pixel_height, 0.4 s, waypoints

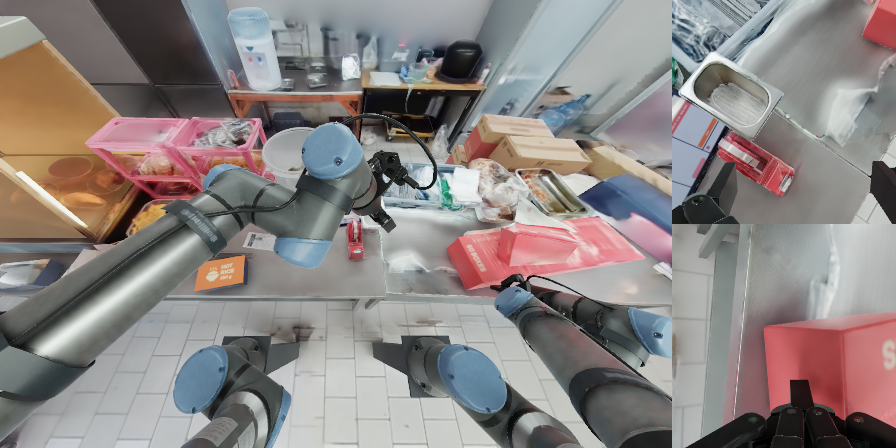R 554 673 148, -15 87 46, -8 -48 87, 0. L 109 431 293, 39 88 28, 58 0 -81, 88. Camera 768, 0 86 52, 100 0 0

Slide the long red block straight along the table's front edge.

R502291103500500500500 L375214337
